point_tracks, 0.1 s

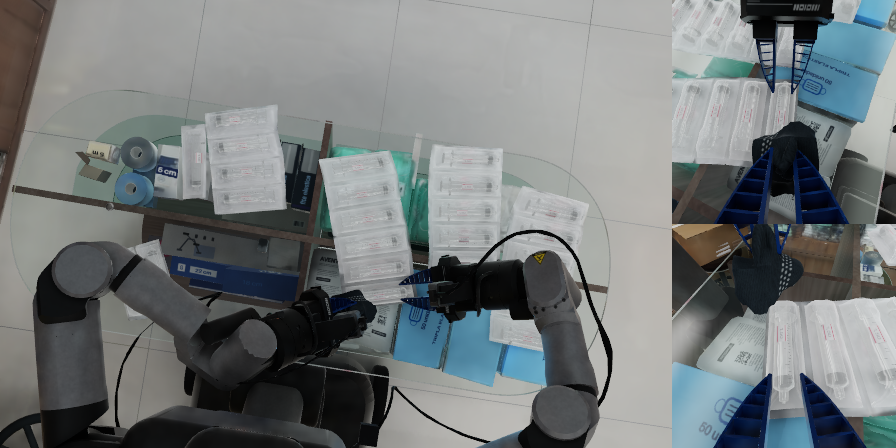R 142 133 1237, -82 12 57, -13 -99 3, 26. L 27 161 1167, 65 -15 75, 24 97 -1, 17. Camera 1259, 1 -4 -100
0: (464.0, 287.3, 1.169)
1: (409.1, 302.6, 1.236)
2: (406.1, 279.5, 1.237)
10: (306.8, 328.1, 1.077)
11: (353.0, 320.0, 1.166)
12: (348.1, 300.6, 1.167)

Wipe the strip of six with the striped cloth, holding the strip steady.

0: (464.0, 287.1, 1.169)
1: (408.2, 296.1, 1.236)
2: (406.9, 286.1, 1.237)
10: (323.2, 332.2, 1.092)
11: (368.8, 316.2, 1.177)
12: (362.6, 301.4, 1.178)
